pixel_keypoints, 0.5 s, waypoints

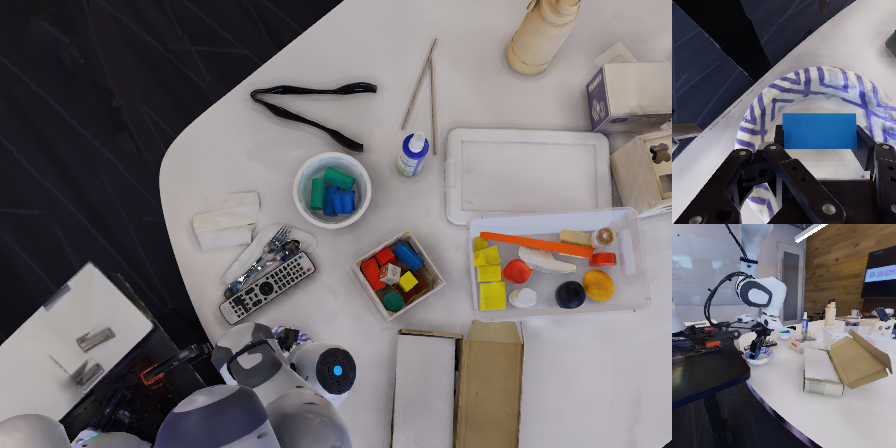R -120 275 1364, -36 17 92, 9 -97 21, 60. Camera 1428, 0 -19 -98

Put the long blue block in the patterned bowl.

R457715501438728505440696498
